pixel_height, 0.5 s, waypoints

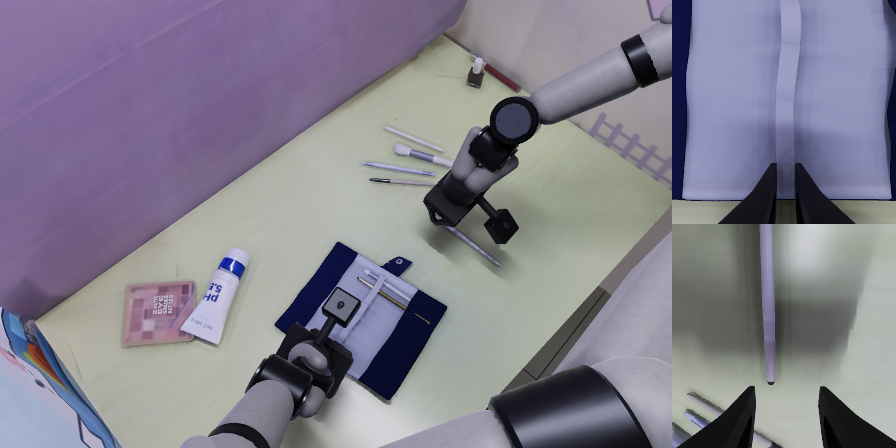R 187 842 519, -13 98 12, -68 0 -73, 35. L -8 865 279, 28 86 42, 83 0 -56, 10. Camera 889, 0 86 51, 100 0 0

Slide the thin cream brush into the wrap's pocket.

R446213041500501500502 L330351024500500500490
